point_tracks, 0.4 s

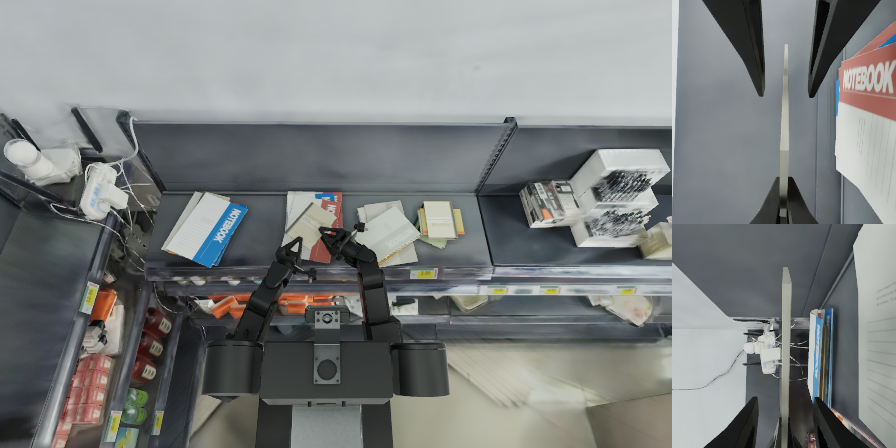R -44 28 1272, -81 -51 27, -3 50 87, 33. L -117 52 1255, 41 -78 47, -3 50 87, 3. Camera 1238, 3 -50 -87
0: (353.1, 252.5, 1.240)
1: (322.3, 228.5, 1.249)
2: (322.3, 236.5, 1.295)
10: (281.2, 272.2, 1.199)
11: (299.5, 242.2, 1.265)
12: (299.1, 238.8, 1.245)

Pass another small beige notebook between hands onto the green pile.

0: (353.4, 252.5, 1.241)
1: (322.5, 228.9, 1.252)
2: (322.6, 236.5, 1.296)
10: (281.2, 272.2, 1.199)
11: (299.4, 241.9, 1.264)
12: (299.1, 239.0, 1.246)
